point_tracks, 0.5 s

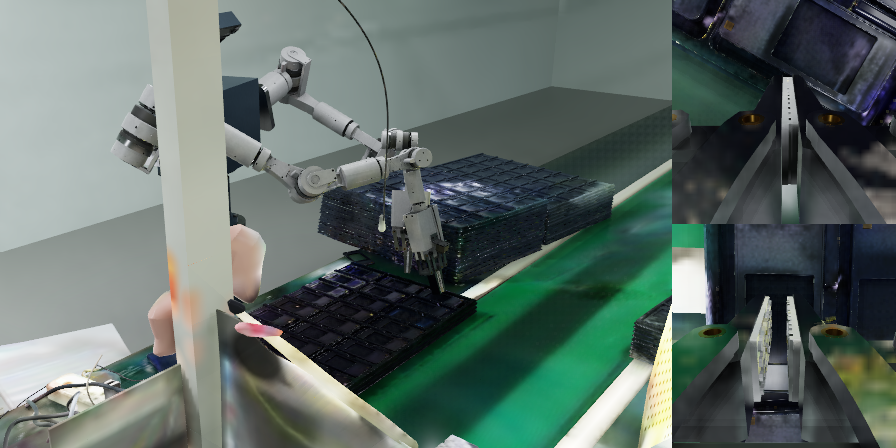R 250 155 1882, 23 96 14, -62 26 -74, 8. L 185 111 1977, -5 100 3, -99 -5 15, 0. Camera 849, 0 -94 -34
0: (426.9, 240.1, 1.865)
1: (440.5, 285.2, 1.892)
2: (434.6, 288.8, 1.871)
10: (410.0, 220.7, 1.973)
11: (403.8, 266.9, 1.979)
12: (411.6, 267.3, 1.976)

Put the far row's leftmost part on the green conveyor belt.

0: (427.8, 241.2, 1.865)
1: (441.7, 286.0, 1.892)
2: (435.5, 289.9, 1.871)
10: (409.7, 222.6, 1.975)
11: (403.6, 268.7, 1.981)
12: (411.3, 269.2, 1.978)
